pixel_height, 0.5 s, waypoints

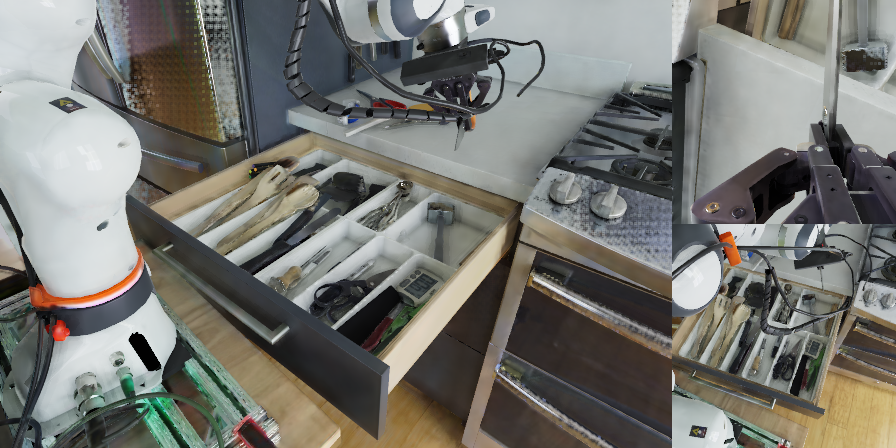R 250 323 805, 37 93 7, -86 30 42, 12. Camera 412, -1 57 82, 100 2 0

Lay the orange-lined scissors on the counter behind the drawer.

R490106099497473475488
